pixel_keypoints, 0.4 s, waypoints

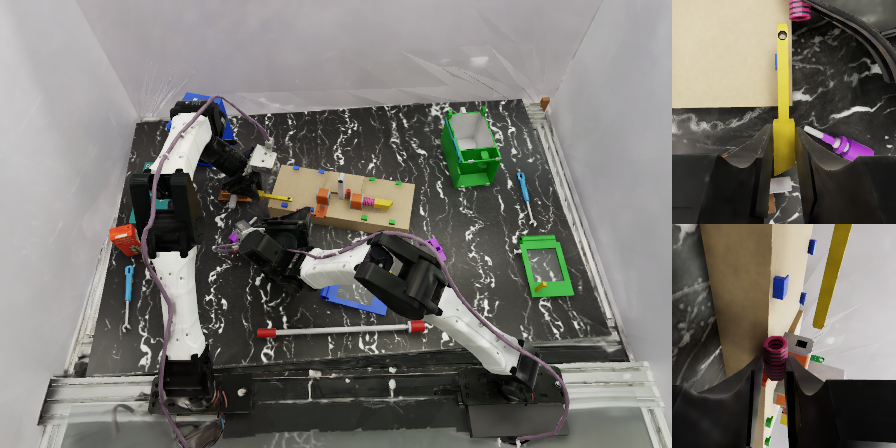R -76 -22 1077, 2 -66 75, -5 -75 -66, 18. L -181 -73 1073, 68 49 55, -20 84 -49, 16. Camera 967, -3 -51 -86

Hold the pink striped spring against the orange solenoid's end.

R461531476465481472465468480 L381410500422459504424448496
